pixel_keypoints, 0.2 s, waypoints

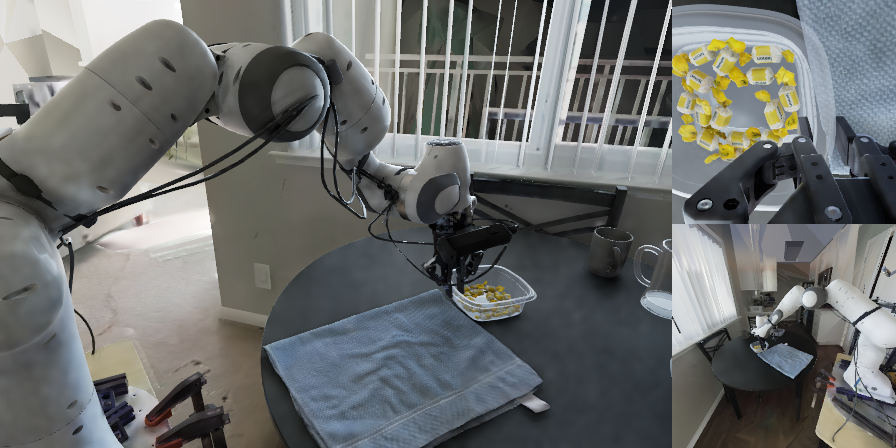R 264 146 1000, 19 87 45, -95 27 -14, 21. Camera 602, 0 -91 -42

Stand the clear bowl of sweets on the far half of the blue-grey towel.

R614528499622595497614599500
